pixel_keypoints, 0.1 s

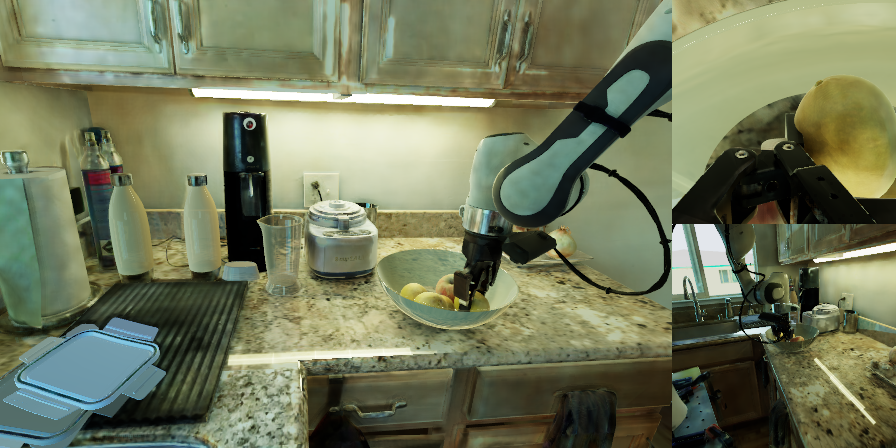R 282 171 682, -4 95 31, -77 17 -61, 50. Camera 423, 3 -95 -31

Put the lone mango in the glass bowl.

R645544500640619482632626519
